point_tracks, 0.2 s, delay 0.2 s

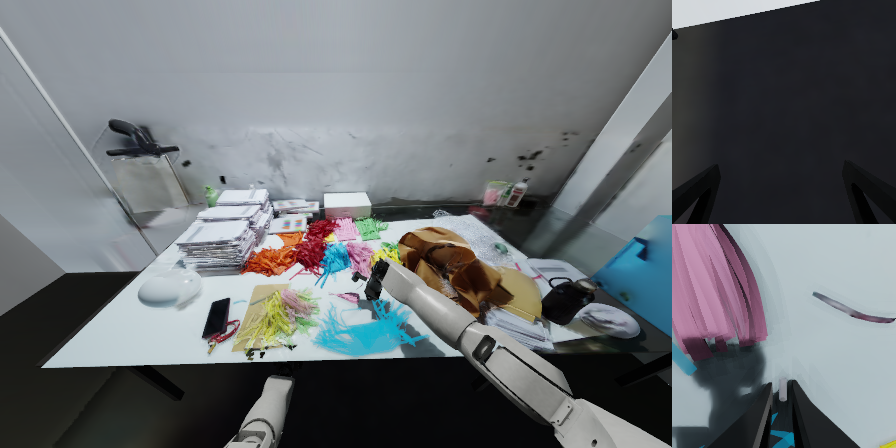R 153 337 871, -18 77 62, 43 -50 75, 15. L -229 649 955, -8 10 99, 99 15 7, 89. Base. Camera 775, 0 -84 -55
0: (377.2, 281.9, 0.797)
1: (368.0, 299.8, 0.858)
2: (370.2, 293.9, 0.884)
10: (286.7, 367.2, 0.836)
11: (301.7, 352.8, 0.958)
12: (280.1, 350.6, 0.951)
base: (0.000, 0.000, 0.000)

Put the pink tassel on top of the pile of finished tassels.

0: (376.6, 279.4, 0.777)
1: (367.1, 298.4, 0.836)
2: (369.4, 292.6, 0.861)
10: (286.7, 367.3, 0.836)
11: (301.7, 352.9, 0.958)
12: (280.1, 350.7, 0.951)
base: (0.000, 0.000, 0.001)
